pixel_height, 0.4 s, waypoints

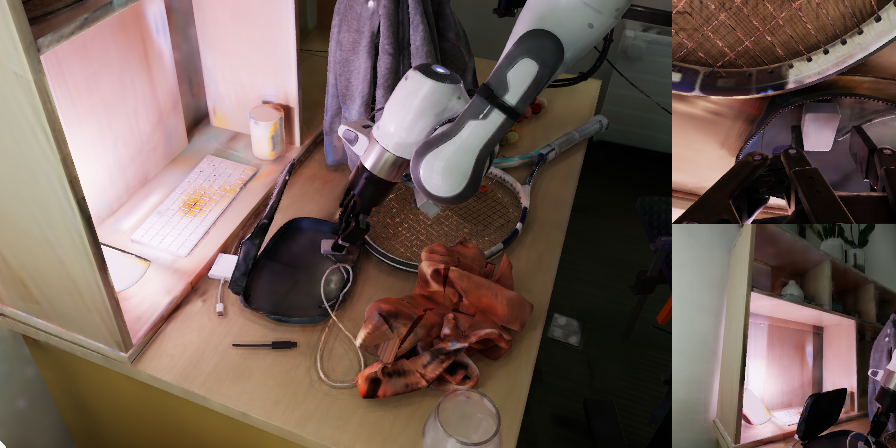R 7 727 819, -42 91 -2, 3 -1 -100, 38. Camera 761, 0 65 76, 100 0 0

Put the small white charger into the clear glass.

R337241023502502501499
